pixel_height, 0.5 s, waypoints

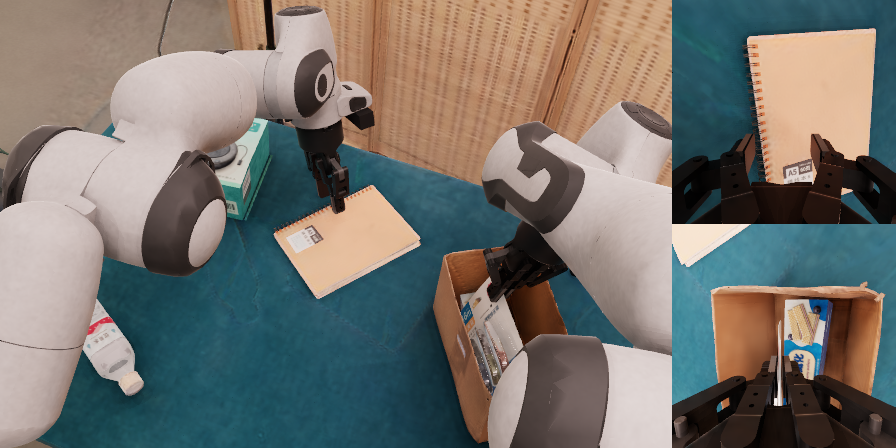R 231 851 526, -32 94 -7, 93 33 16, 4. L -9 950 775, 13 95 -28, 43 -31 -85, 50. Camera 1001, 0 80 60, 100 0 0

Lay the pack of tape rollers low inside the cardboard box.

R499299131501500499496 L331196051500500500501
